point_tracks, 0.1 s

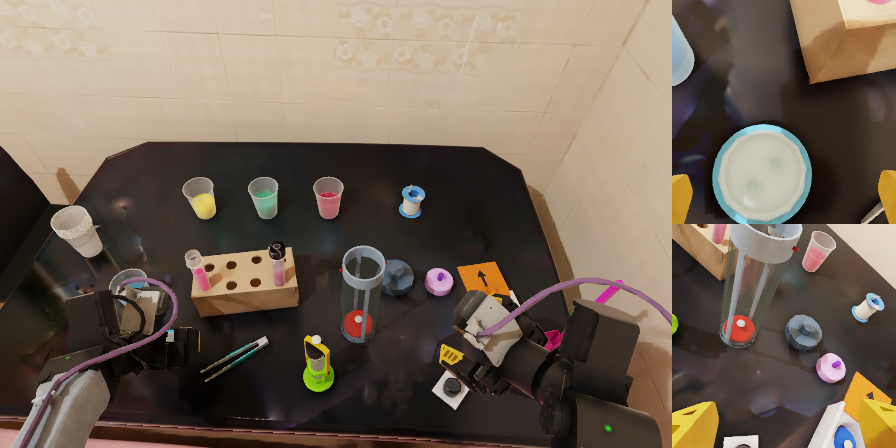R 182 147 599, -46 -22 86, 66 -74 16, 68. L -311 206 769, 10 6 99, 99 -1 -10, 93. Camera 788, 0 -64 -77
0: (539.6, 373.3, 0.495)
1: (446.2, 353.6, 0.592)
2: (484.4, 304.7, 0.606)
10: (124.1, 354.8, 0.650)
11: (193.9, 338.9, 0.763)
12: (134.2, 337.5, 0.775)

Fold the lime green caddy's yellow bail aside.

0: (521.9, 361.7, 0.496)
1: (430.9, 360.0, 0.587)
2: (457.8, 303.4, 0.607)
10: (129.6, 345.3, 0.663)
11: (190.8, 342.0, 0.781)
12: (129.5, 336.9, 0.782)
